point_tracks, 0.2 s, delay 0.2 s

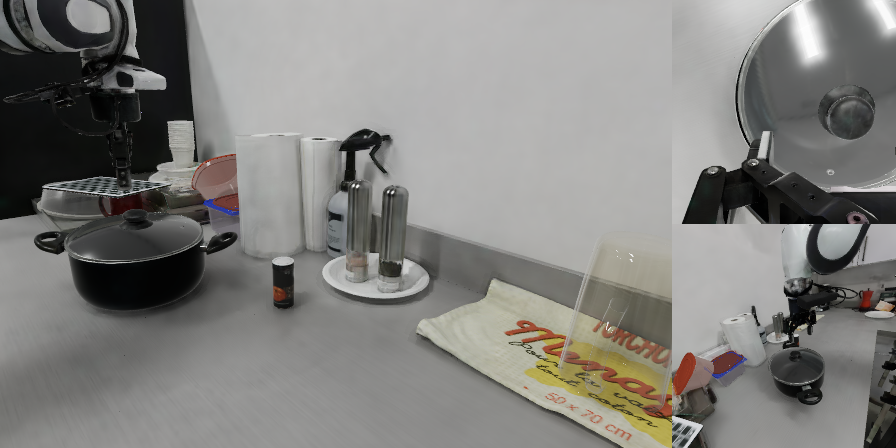R -383 -71 769, -4 95 30, -41 -29 86, 88. Camera 399, 2 -95 -31
0: (118.3, 117.3, 0.733)
1: (125.2, 191.8, 0.722)
2: (126.1, 179.3, 0.815)

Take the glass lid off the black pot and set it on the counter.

0: (123.0, 124.1, 0.758)
1: (130.7, 196.1, 0.747)
2: (131.4, 183.6, 0.841)
